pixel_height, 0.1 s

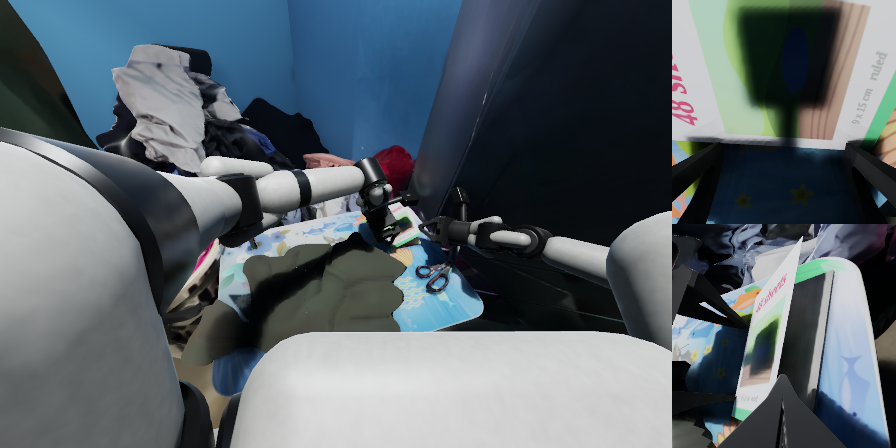R 242 487 442, -57 52 63, 80 51 30, 0. L 142 521 456, 34 94 10, 28 0 -96, 80. Base. Camera 539, 0 73 68, 100 -1 0

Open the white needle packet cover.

R417227057500498504500 L383232016500500500501 B500500500
